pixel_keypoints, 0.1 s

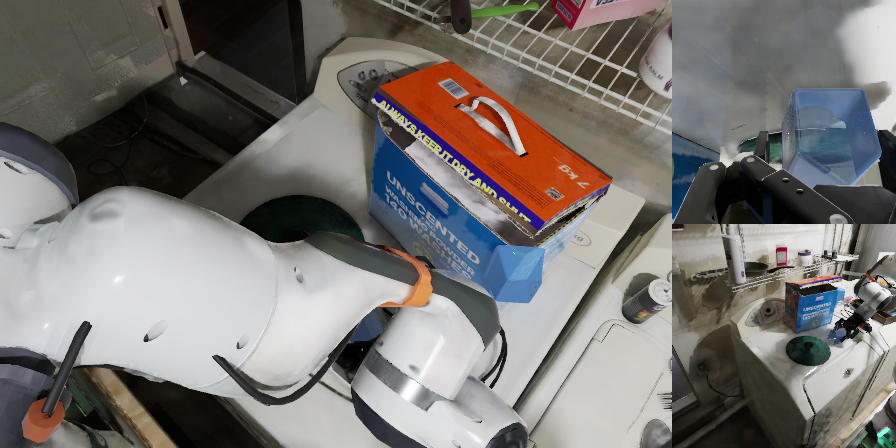R 39 163 805, -36 -18 91, -88 40 -27, 86. Camera 801, 0 -53 -85

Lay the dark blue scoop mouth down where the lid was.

R558699496539638490505665504
